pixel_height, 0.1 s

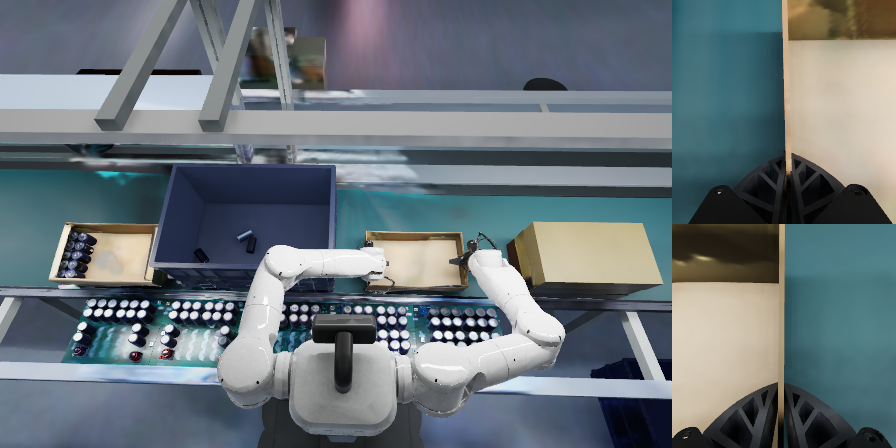R 470 1268 650, 1 85 53, 100 -1 0, 3. L 99 1267 645, 1 89 46, 100 1 -2, 3. Camera 1369, -1 84 55, 100 2 0

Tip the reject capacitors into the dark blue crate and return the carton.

R463261099501500500497 L367264096500500500497
